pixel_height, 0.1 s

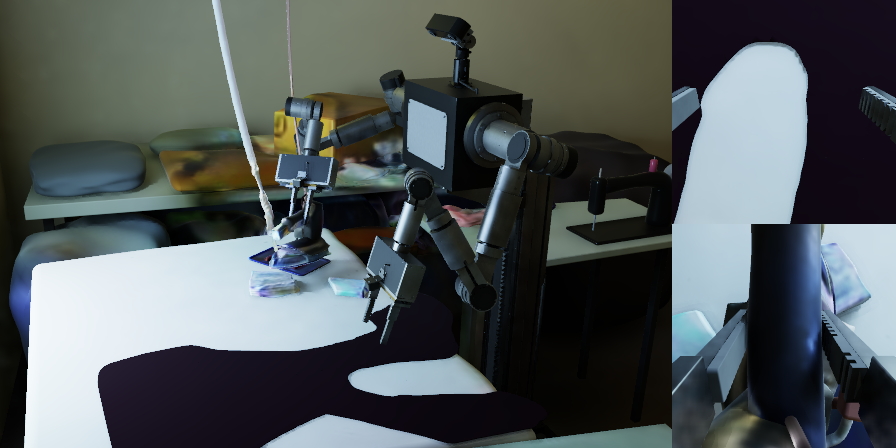R -102 674 1884, -17 86 -48, -91 4 40, 35. L 83 735 1390, -28 96 -9, -32 0 95, 92. Camera 850, 0 34 94, 100 0 0

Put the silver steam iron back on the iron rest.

R295213171504512501465 L376327115500500500500
